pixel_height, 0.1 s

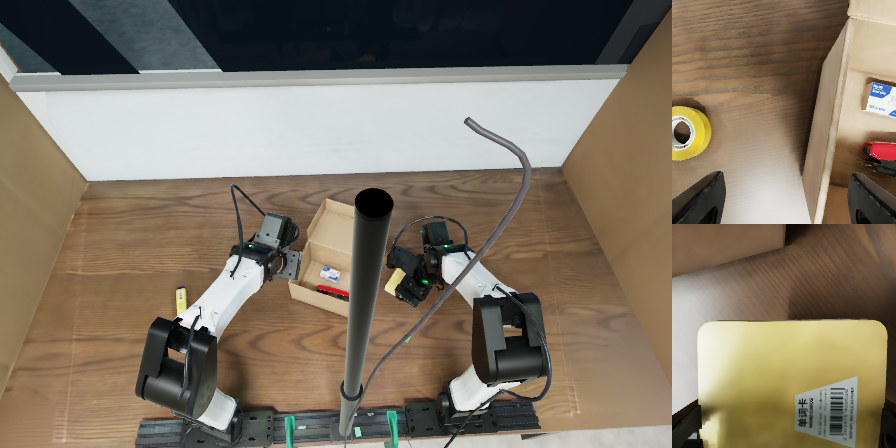R 197 933 441, -27 94 19, 56 -1 83, 79. L -121 865 469, 8 88 46, 98 0 -18, 57. Camera 1008, 1 83 56, 100 -1 0

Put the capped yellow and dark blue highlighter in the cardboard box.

R407285075500500500484 L268266154498496497499
